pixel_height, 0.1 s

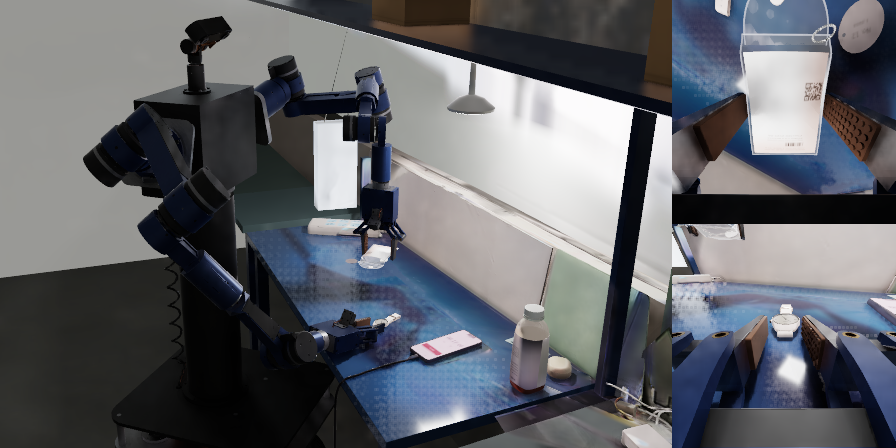R 86 829 1580, 64 19 74, 75 0 -66, 34. L 109 734 1778, 0 100 0, -92 0 40, 68. Camera 843, 0 34 94, 100 0 0

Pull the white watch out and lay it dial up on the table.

R373325014500500500502 L379255109500500500460
